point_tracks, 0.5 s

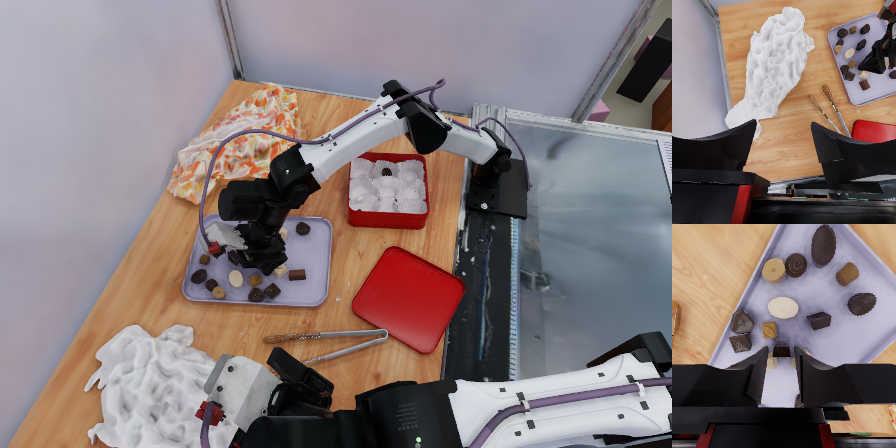R -161 85 889, -44 71 55, -52 -70 48, 41. L -88 255 534, -70 11 71, 39 -77 51, 86. Camera 817, -1 -55 -83
0: (281.0, 223.7, 0.823)
1: (266.6, 274.7, 0.875)
2: (254.1, 253.3, 0.904)
10: (332.1, 449.0, 0.449)
11: (285.8, 383.8, 0.561)
12: (246.2, 467.5, 0.507)

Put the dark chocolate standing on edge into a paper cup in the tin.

0: (280.2, 223.6, 0.824)
1: (265.2, 273.5, 0.877)
2: (253.7, 254.6, 0.902)
10: (332.2, 448.9, 0.449)
11: (285.8, 383.7, 0.561)
12: (246.3, 467.4, 0.507)
